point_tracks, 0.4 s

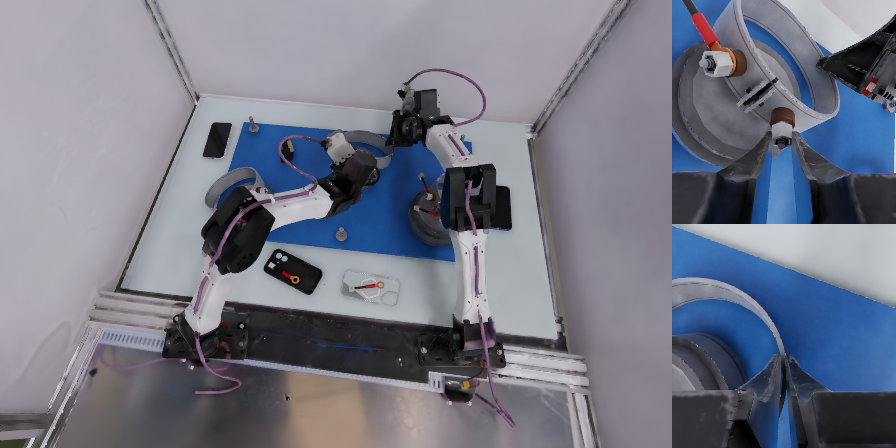R 165 -253 1122, -41 -21 89, 91 -9 40, 5. L 72 -160 1017, 12 -62 78, 83 -37 -42, 15. Camera 937, -1 -47 -88
0: (413.5, 141.5, 1.015)
1: (386.6, 141.1, 1.117)
2: (393.6, 141.1, 1.127)
10: (358.8, 189.8, 0.924)
11: (367.5, 163.5, 1.010)
12: (356.6, 169.0, 1.024)

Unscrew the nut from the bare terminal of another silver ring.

0: (413.3, 142.1, 1.016)
1: (386.9, 142.2, 1.118)
2: (392.5, 142.2, 1.126)
10: (356.7, 190.0, 0.920)
11: (363.2, 163.8, 1.007)
12: (360.3, 169.6, 1.019)
